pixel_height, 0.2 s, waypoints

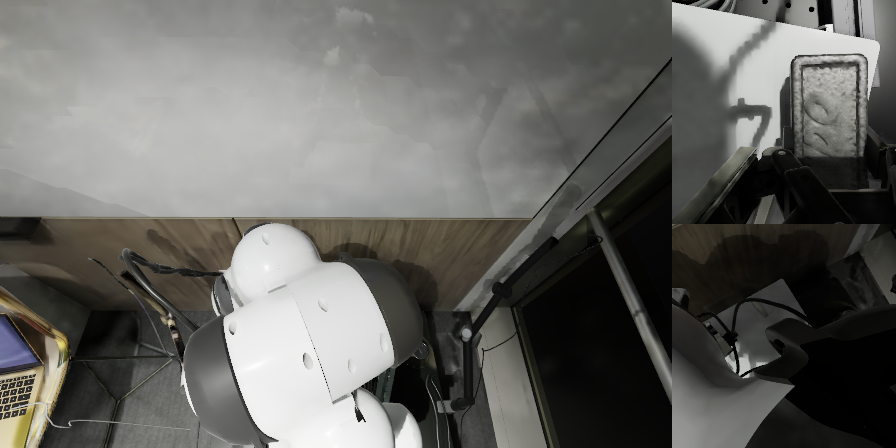R -129 956 283, 7 95 -29, -97 0 -25, 51. Camera 1054, 0 84 54, 100 0 0

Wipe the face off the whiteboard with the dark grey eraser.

R290329077498498500460
